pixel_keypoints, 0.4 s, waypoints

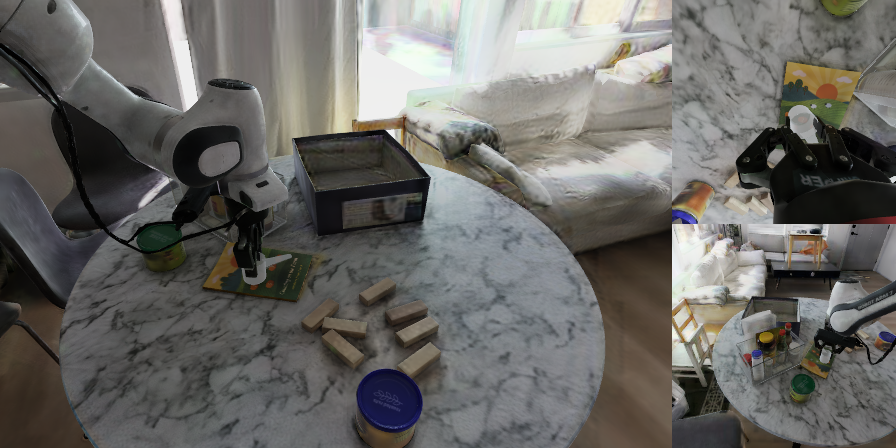R -158 77 804, -2 82 57, 5 -57 82, 46. Camera 569, 0 -82 -57

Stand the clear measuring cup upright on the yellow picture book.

R414483505419567526422554484
